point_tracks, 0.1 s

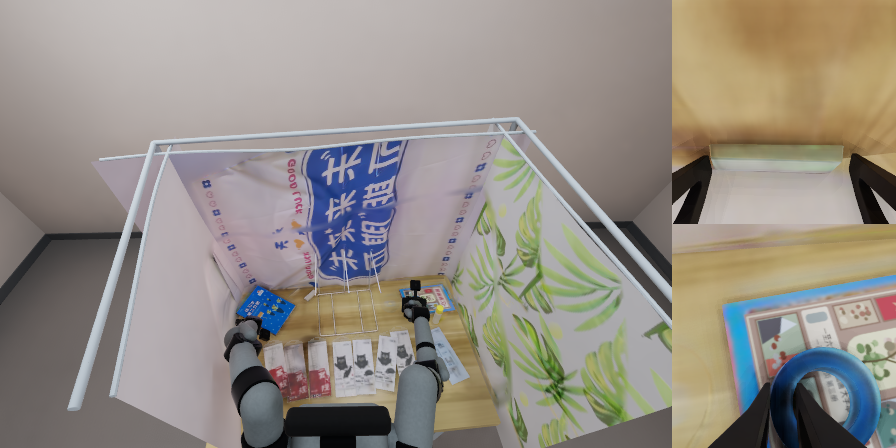R 340 352 1423, 7 3 100, 100 6 -7, 17. L -413 497 1328, -43 64 64, 7 73 -68, 88. Camera 1316, -3 -68 -74
0: (415.5, 307.6, 1.303)
1: (406.7, 301.1, 1.424)
2: (414.8, 301.7, 1.422)
10: (245.5, 329.1, 1.251)
11: (236.8, 354.0, 1.291)
12: (240.4, 329.0, 1.365)

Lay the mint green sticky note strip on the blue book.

0: (415.2, 306.7, 1.305)
1: (406.9, 300.3, 1.426)
2: (414.0, 300.8, 1.424)
10: (245.6, 329.1, 1.251)
11: (237.0, 352.8, 1.295)
12: (240.4, 329.8, 1.362)
